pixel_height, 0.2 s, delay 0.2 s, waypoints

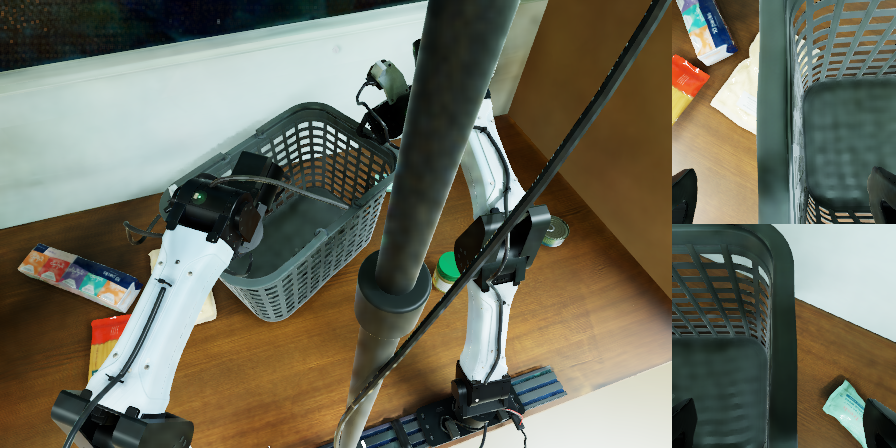R 82 567 683, -53 68 50, 70 2 71, 85. L -206 581 386, -46 79 41, 70 3 71, 85. Camera 886, 0 80 60, 100 0 0

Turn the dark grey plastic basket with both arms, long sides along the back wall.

R374120320501500499499 L208243314504500501499
